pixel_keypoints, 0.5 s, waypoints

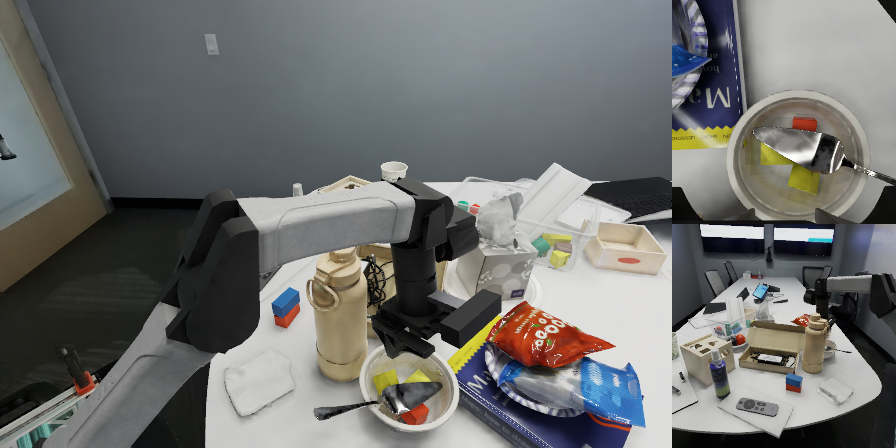R 105 190 561, 17 92 34, -78 34 -53, 52. Camera 569, -4 -85 -52

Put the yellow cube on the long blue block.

R556585499579670491548703489
